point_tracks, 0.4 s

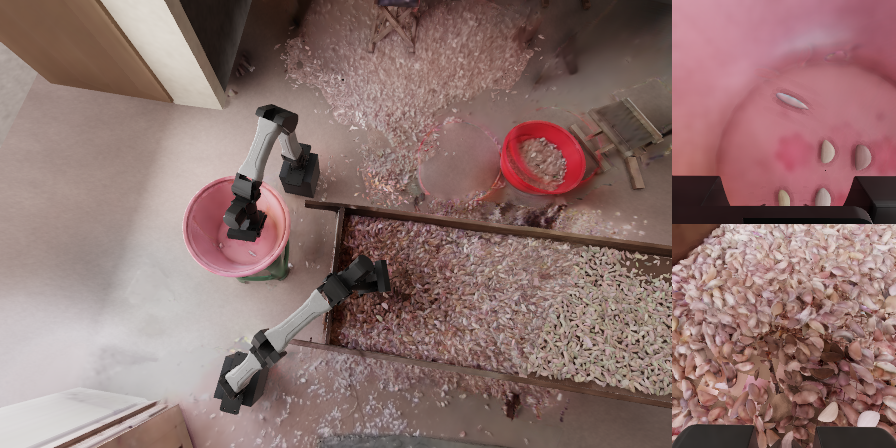R 131 201 1109, 74 12 66, 11 95 -29, 7. L -293 7 1224, -5 64 77, -99 -14 5, 32. Camera 1476, 0 -28 -96
0: (349.2, 283.4, 1.030)
1: (374.0, 279.3, 1.113)
2: (375.1, 287.3, 1.105)
10: (253.4, 204.0, 1.132)
11: (251.4, 224.9, 1.225)
12: (264.8, 226.8, 1.223)

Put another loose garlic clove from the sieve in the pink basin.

0: (349.1, 282.9, 1.010)
1: (375.7, 279.0, 1.088)
2: (376.6, 285.6, 1.082)
